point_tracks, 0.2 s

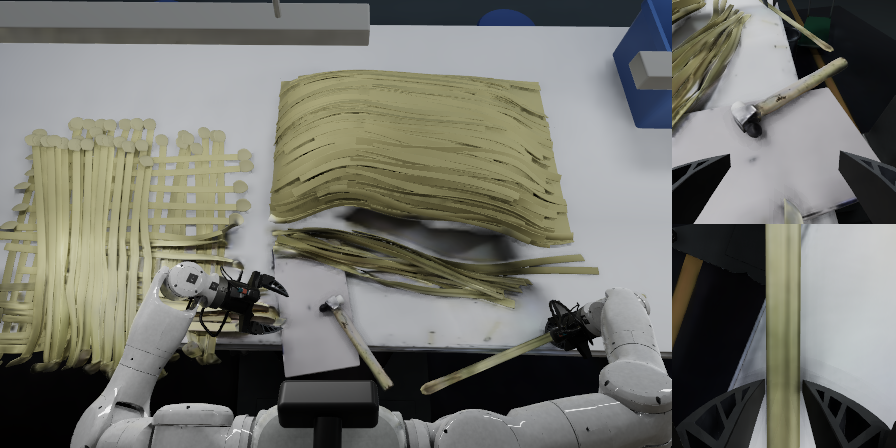R 592 303 1160, -15 45 88, -35 -86 37, 28. L -139 219 1076, 79 35 50, -13 90 -41, 90. Camera 1200, -1 -40 -92
0: (582.9, 324.8, 1.054)
1: (558.6, 343.9, 1.151)
2: (548.9, 327.0, 1.169)
10: (237.9, 298.6, 1.016)
11: (276.9, 332.9, 1.053)
12: (285.0, 290.0, 1.099)

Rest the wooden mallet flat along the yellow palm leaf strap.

0: (582.9, 324.8, 1.054)
1: (555.7, 338.9, 1.156)
2: (551.7, 331.9, 1.164)
10: (261.9, 293.1, 1.034)
11: (295.9, 331.3, 1.066)
12: (308.8, 289.9, 1.108)
